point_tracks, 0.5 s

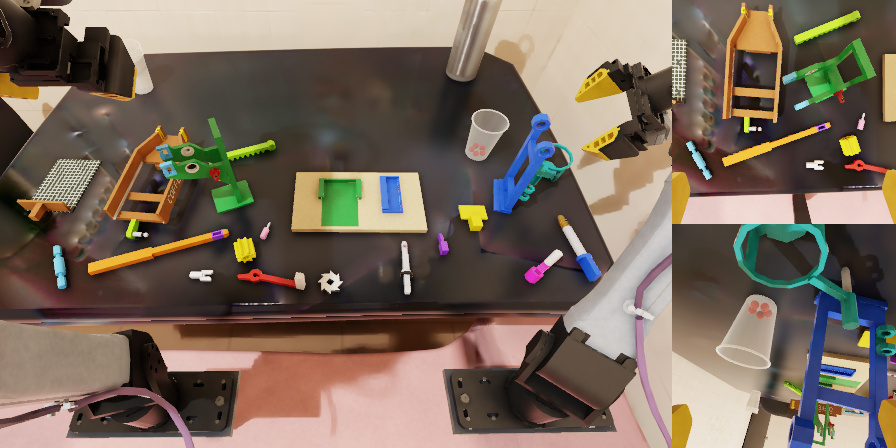R 417 -169 597, -56 23 80, -12 93 -36, 93. L -285 -149 395, 0 15 99, 100 1 0, 93. Camera 547, 0 -57 -82
0: (683.9, 82.3, 0.502)
1: (583.7, 94.7, 0.618)
2: (592.3, 151.1, 0.577)
10: (-36.9, 7.0, 0.276)
11: (126.7, 88.7, 0.395)
12: (23.3, 87.8, 0.395)

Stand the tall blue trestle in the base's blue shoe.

0: (643.4, 122.8, 0.524)
1: (549.8, 133.4, 0.637)
2: (556.9, 180.6, 0.574)
